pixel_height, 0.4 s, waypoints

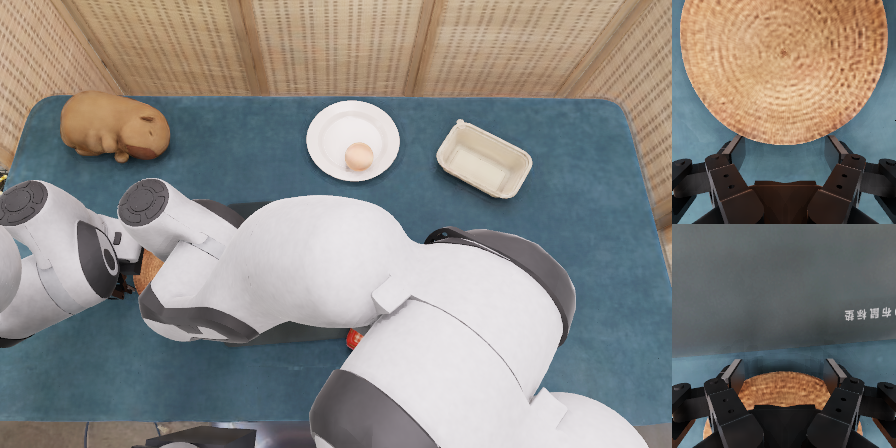R -239 842 223, 1 100 0, -1 0 -100, 70. L -398 842 224, 0 100 0, 0 0 -100, 70. Camera 876, 0 94 35, 100 0 0

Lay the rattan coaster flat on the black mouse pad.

R236269037500500502501 L158269035500500500501
